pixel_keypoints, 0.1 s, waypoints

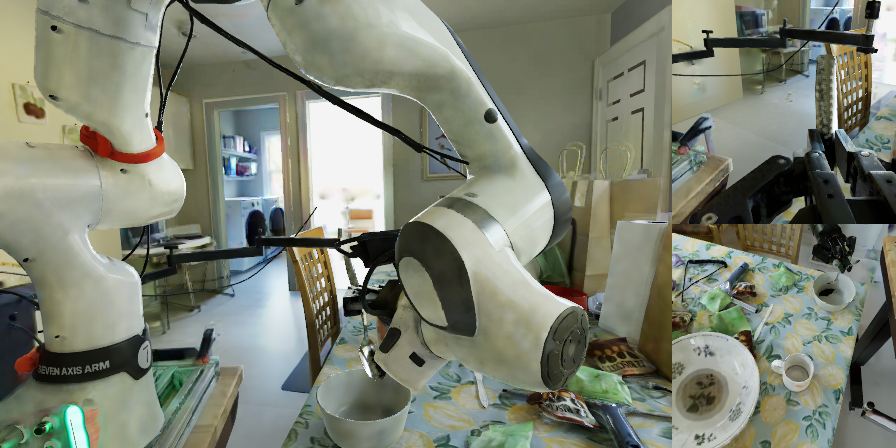R 37 110 598, -42 2 91, 90 -8 42, 15. Camera 380, -4 -99 -10

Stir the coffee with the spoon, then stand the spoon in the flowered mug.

R566648504518627510529624499
